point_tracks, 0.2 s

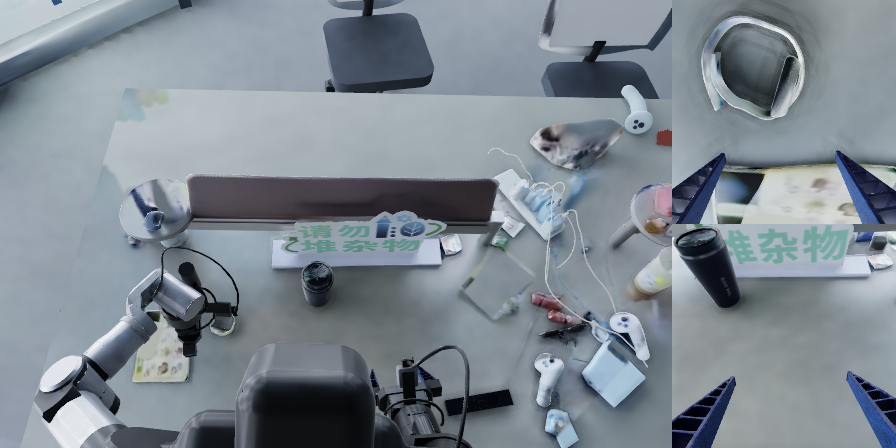R 139 343 1154, -15 -44 88, 99 -10 11, 103. L -375 287 1303, -3 49 87, 17 86 -48, 102. Camera 1301, 2 -49 -87
0: (409.4, 409.2, 1.047)
1: (369.5, 373.2, 1.147)
2: (420.5, 366.1, 1.161)
10: (184.1, 317.3, 1.198)
11: (195.8, 354.6, 1.274)
12: (194.2, 310.2, 1.332)

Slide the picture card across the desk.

10: (181.3, 318.1, 1.202)
11: (193.0, 355.5, 1.277)
12: (191.5, 310.9, 1.336)
